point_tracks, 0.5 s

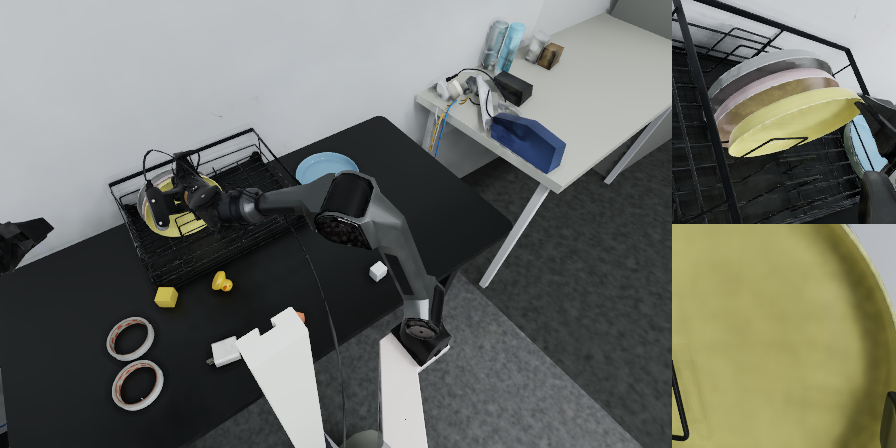R -339 -97 817, -58 -31 75, -12 -88 -46, 1. L -476 11 597, 24 -46 86, 72 -51 -47, 23. Camera 802, 0 -61 -79
0: (196.9, 193.5, 0.726)
1: (182.0, 184.2, 0.822)
2: (179.0, 175.0, 0.812)
10: (-46.2, 274.4, 0.495)
11: (42.2, 224.2, 0.587)
12: (32.9, 237.9, 0.608)

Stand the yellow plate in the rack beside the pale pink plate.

0: (198.9, 198.8, 0.739)
1: (184.9, 189.7, 0.835)
2: (182.1, 181.2, 0.827)
10: (-46.3, 274.3, 0.495)
11: (42.3, 224.0, 0.587)
12: (32.8, 238.0, 0.608)
